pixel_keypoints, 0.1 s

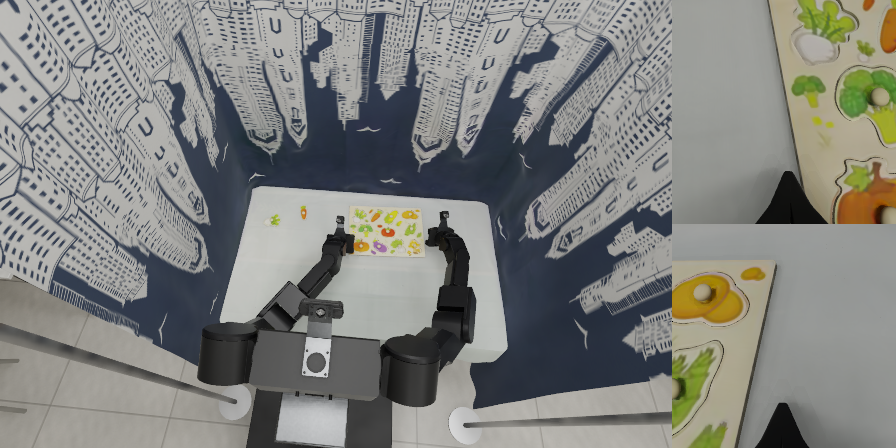R 373 28 1460, -24 -28 93, 97 -2 25, 0. L 38 57 1429, 27 -19 94, 96 8 -26, 0. Camera 1294, 1 -49 -87

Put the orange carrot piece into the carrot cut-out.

R607522499589508499593507499 L501531501511520501506519501
